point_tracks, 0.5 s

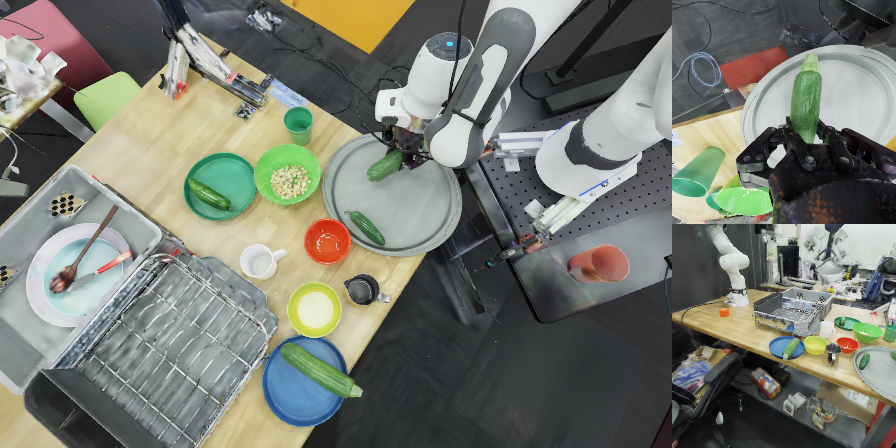R 151 -160 883, -8 35 93, 61 76 -23, 44. Camera 854, 0 -28 -96
0: (409.9, 130.9, 0.770)
1: (388.5, 150.2, 0.890)
2: (405.1, 168.7, 0.875)

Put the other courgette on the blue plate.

0: (413.5, 124.8, 0.743)
1: (391.2, 145.6, 0.863)
2: (408.1, 164.4, 0.848)
